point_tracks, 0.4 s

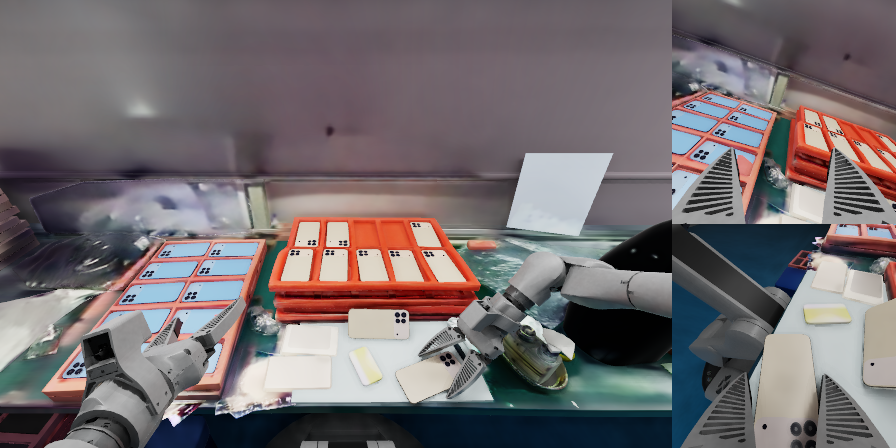R 239 354 645, -62 76 21, -34 -50 79, 94. L -238 167 507, -1 -21 98, 95 -32 -6, 119. Base. Camera 676, 0 -84 -54
0: (473.3, 339.0, 0.620)
1: (453.0, 396.7, 0.600)
2: (422.3, 351.7, 0.690)
10: (171.5, 357.4, 0.390)
11: (243.5, 302.1, 0.503)
12: (175.1, 324.2, 0.512)
base: (0.000, 0.000, 0.000)

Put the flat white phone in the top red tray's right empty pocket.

0: (470.7, 338.0, 0.625)
1: (450.0, 394.8, 0.606)
2: (420.2, 350.4, 0.695)
10: (171.6, 357.3, 0.390)
11: (243.5, 302.0, 0.503)
12: (175.3, 324.1, 0.512)
